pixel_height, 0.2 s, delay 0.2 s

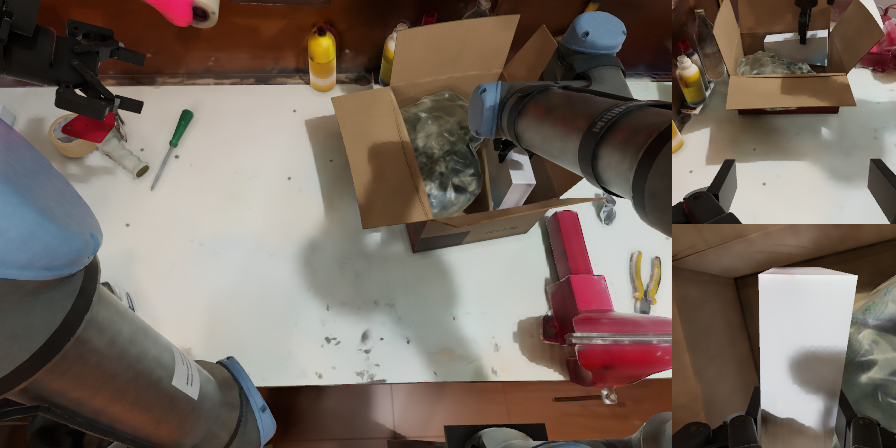R 379 734 514, 1 100 0, -100 1 5, 46. L -275 488 466, 84 53 14, 16 0 -99, 87. Camera 908, 1 90 44, 100 -2 0

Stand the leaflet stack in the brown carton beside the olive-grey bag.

R505169131499500496459 L145084419500500500501
